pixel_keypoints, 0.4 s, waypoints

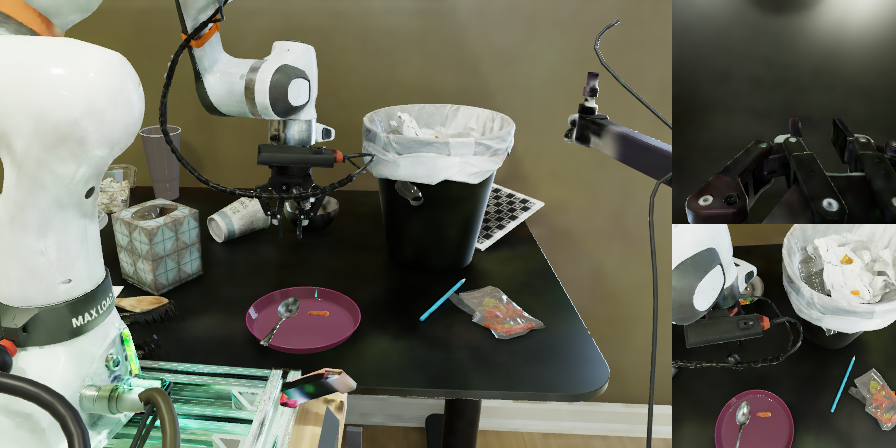R -88 14 1180, -4 96 28, -100 -2 -9, 31. Camera 562, 0 -92 -40

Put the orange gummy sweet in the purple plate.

R463360627477442616456445613
